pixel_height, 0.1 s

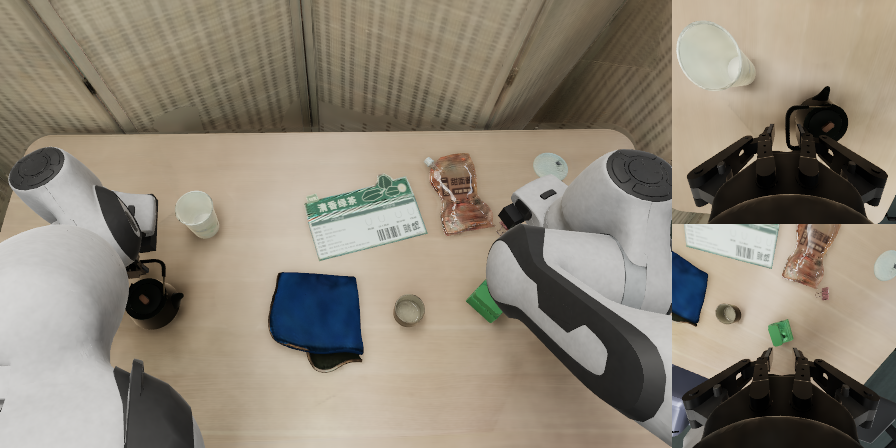R 298 728 234, 0 100 0, 89 0 46, 32. L -375 820 301, 0 100 0, 12 0 -99, 35. Camera 903, -1 91 41, 100 1 0

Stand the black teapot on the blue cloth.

R525276175500500500499 L141259084500500500496
